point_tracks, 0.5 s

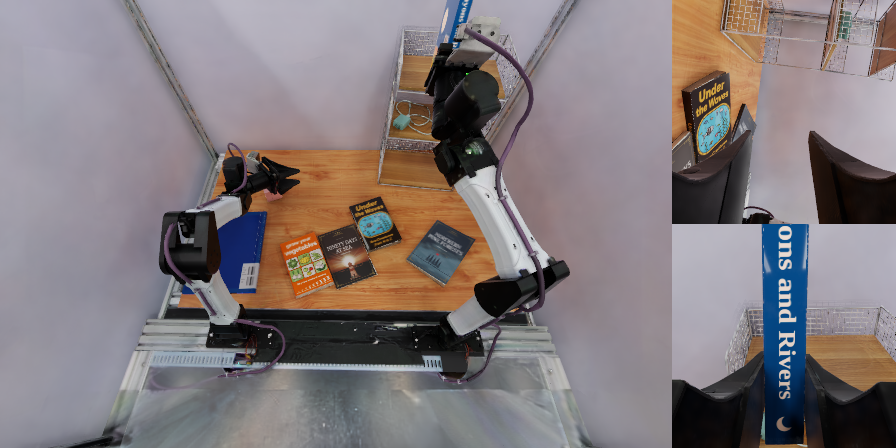R 233 -346 551, 14 -97 18, 99 13 -7, 22. L -136 -158 874, 76 -44 49, 14 -62 -77, 38. Camera 864, -1 -51 -86
0: (444.6, 108.8, 0.529)
1: (437.8, 56.3, 0.552)
2: (458.7, 57.9, 0.549)
10: (262.3, 189.5, 0.816)
11: (294.9, 169.0, 0.852)
12: (294.6, 182.4, 0.896)

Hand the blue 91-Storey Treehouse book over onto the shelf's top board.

0: (441.6, 110.7, 0.540)
1: (439.5, 60.8, 0.566)
2: (449.2, 61.3, 0.564)
10: (262.3, 189.6, 0.816)
11: (294.9, 169.0, 0.851)
12: (294.6, 182.5, 0.897)
